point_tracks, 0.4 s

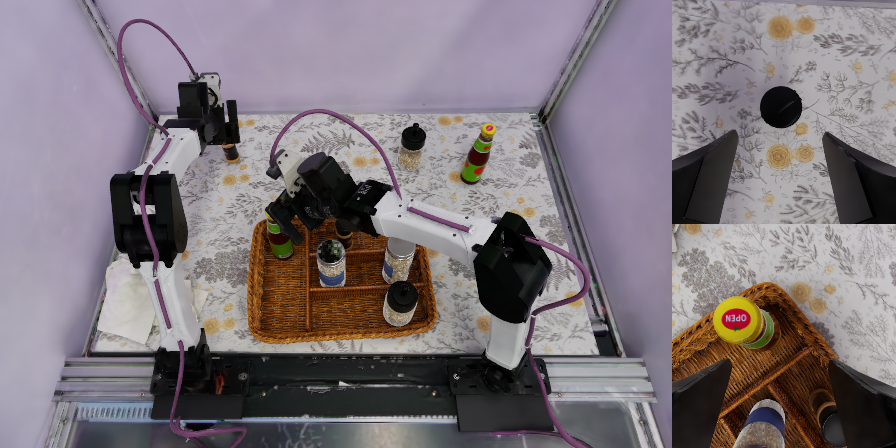R -85 -21 918, -64 -5 76, 55 -72 42, 85. L -291 -227 1094, 0 -34 94, 100 -3 -1, 73. Camera 953, -2 -51 -86
0: (331.9, 216.2, 0.826)
1: (280.8, 232.4, 0.896)
2: (310.1, 197.0, 0.940)
10: (206.7, 141.3, 0.981)
11: (238.6, 133.1, 1.093)
12: (201.7, 134.4, 1.094)

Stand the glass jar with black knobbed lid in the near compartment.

0: (381.8, 183.0, 0.850)
1: (331.3, 192.4, 0.934)
2: (366.2, 165.5, 0.969)
10: (206.7, 141.3, 0.981)
11: (238.5, 133.0, 1.093)
12: (201.7, 134.3, 1.094)
